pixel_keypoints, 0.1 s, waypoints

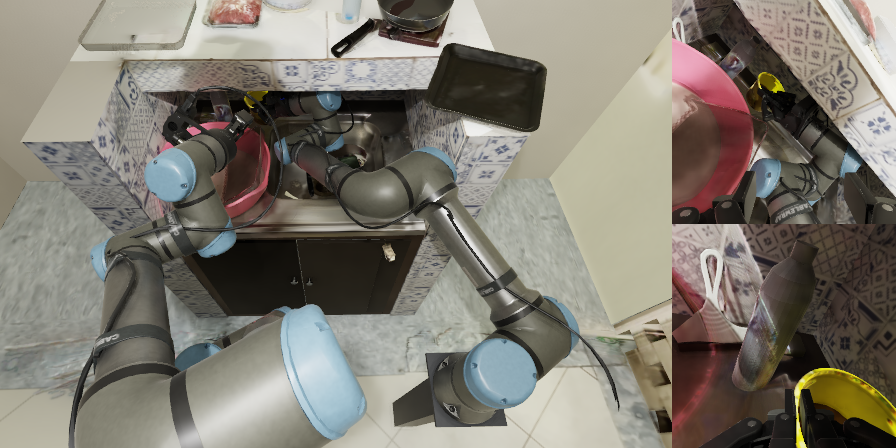R -271 -390 1217, -84 -8 53, 21 -96 18, 8. L -224 -214 836, 12 -48 87, 65 -62 -43, 70. Camera 1085, 2 -53 -85

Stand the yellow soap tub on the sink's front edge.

R447323499420332500421325498 L383385500414343502395381498
